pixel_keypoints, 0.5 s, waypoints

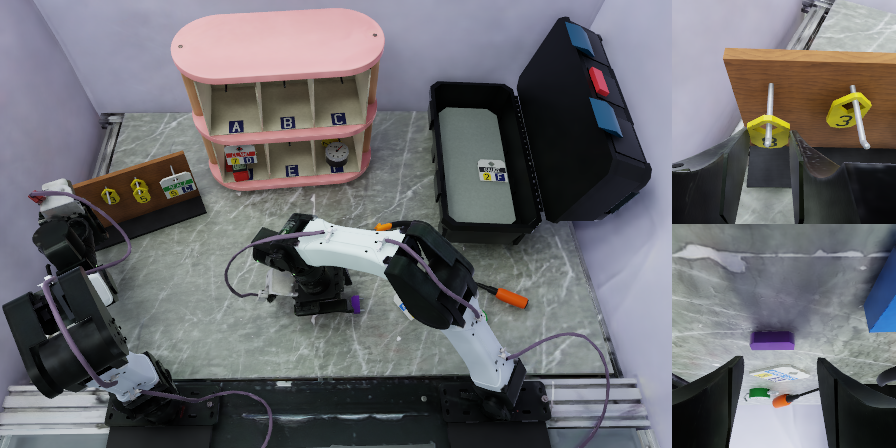R 17 150 996, 23 49 84, -3 -86 51, 52. L -511 -20 975, -40 -67 62, 91 -35 22, 27. Camera 961, 2 -52 -85

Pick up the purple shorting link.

R499584518513641516512597514 L251549500251482497241488503
